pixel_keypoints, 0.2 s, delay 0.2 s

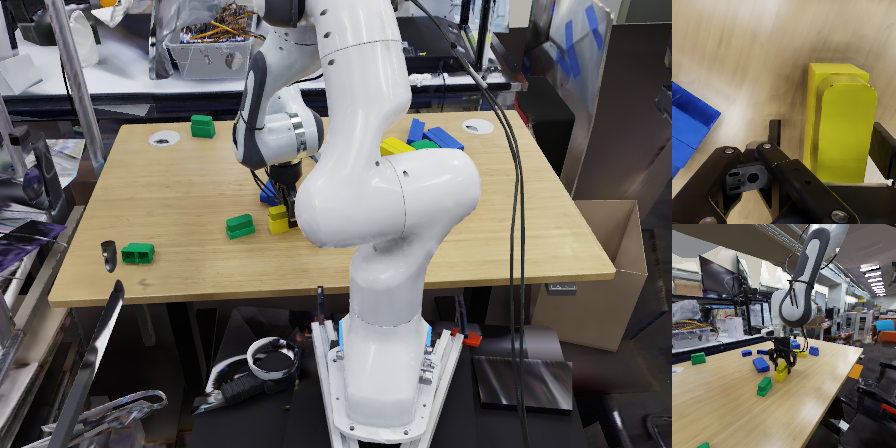R -113 -18 1473, 1 79 62, 36 57 -74, 62. Camera 917, -1 -79 -61

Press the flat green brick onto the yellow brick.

R448408479445457483457489477
